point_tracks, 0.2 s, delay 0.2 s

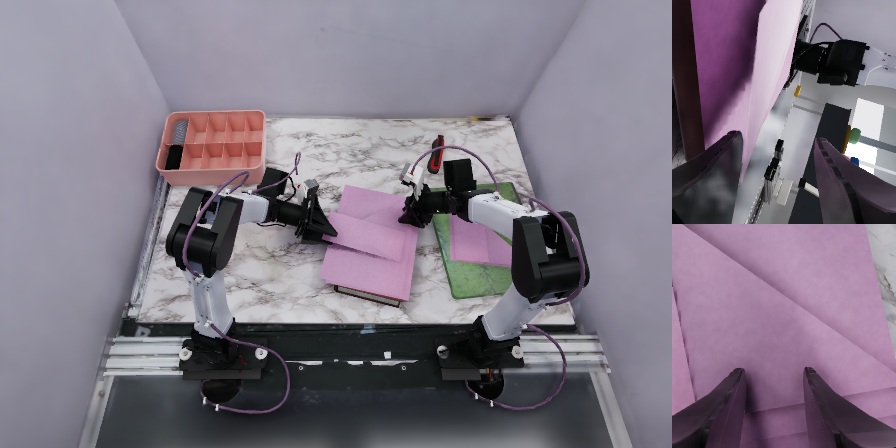R 181 -30 1017, -76 1 65, 40 -78 48, 32. L -15 27 963, 94 24 24, 34 -53 -78, 40. Camera 946, 1 -49 -87
0: (445.0, 211.6, 0.939)
1: (399.9, 220.5, 1.004)
2: (406.1, 205.7, 1.030)
10: (284.5, 223.6, 0.934)
11: (334.0, 228.6, 0.940)
12: (326.4, 240.5, 0.986)

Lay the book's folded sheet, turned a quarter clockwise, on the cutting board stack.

0: (445.7, 210.5, 0.931)
1: (400.4, 220.0, 0.997)
2: (406.6, 205.1, 1.023)
10: (292.5, 216.1, 0.911)
11: (341.5, 222.8, 0.928)
12: (336.5, 229.7, 0.958)
